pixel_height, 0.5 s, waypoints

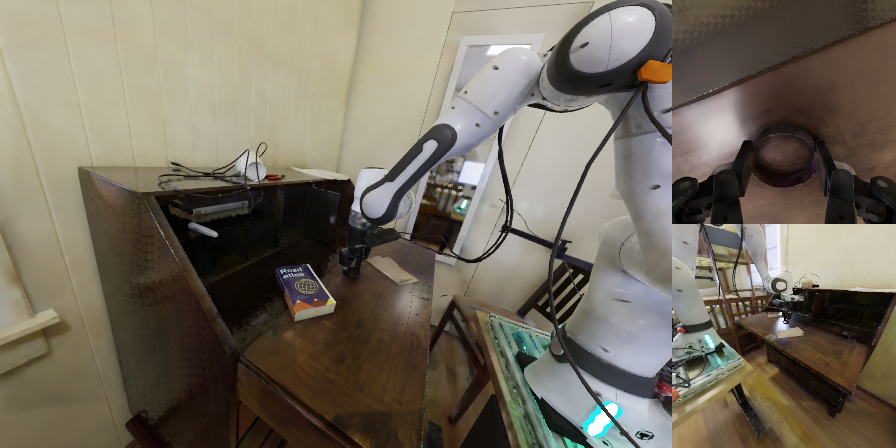R 117 375 634, 0 100 0, 74 0 67, 54. Camera 385, 5 32 94, 99 -17 0

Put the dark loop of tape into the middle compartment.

R352270013499502500460
